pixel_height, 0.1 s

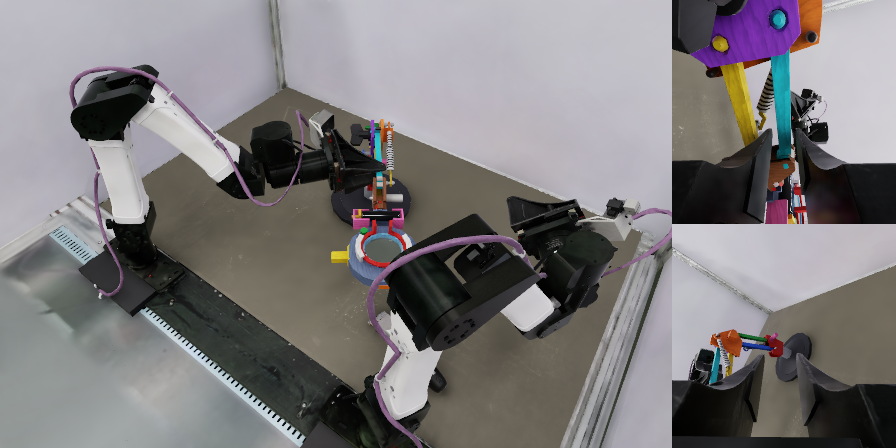R 317 543 547, 5 -6 100, 61 79 2, 34. L 73 532 636, 98 -6 21, -2 -98 -20, 25. Camera 776, 0 73 68, 100 1 0

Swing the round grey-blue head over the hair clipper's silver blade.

R521207232500500500501 L370171242500499500500
